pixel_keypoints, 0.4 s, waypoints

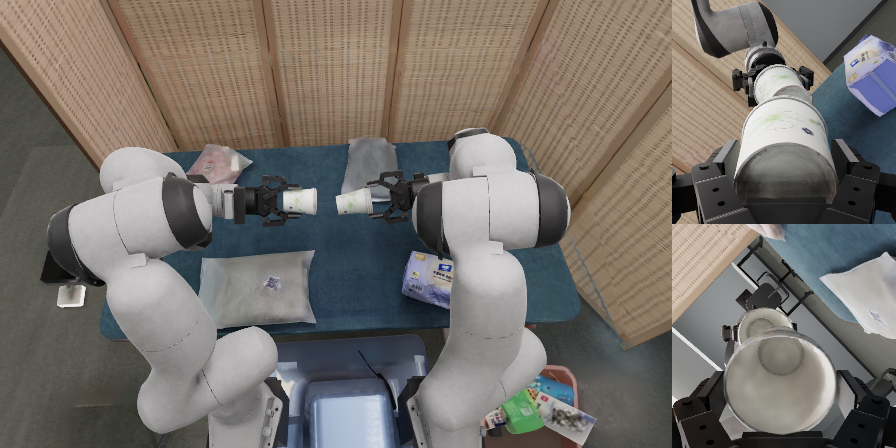R 93 -63 1091, -99 14 8, 16 96 22, 72. L -105 -61 1094, 99 1 11, -3 97 24, 62. Camera 1121, -1 -54 -84

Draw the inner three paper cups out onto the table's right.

R590439476542441515554484506 L411443497449478529456440535
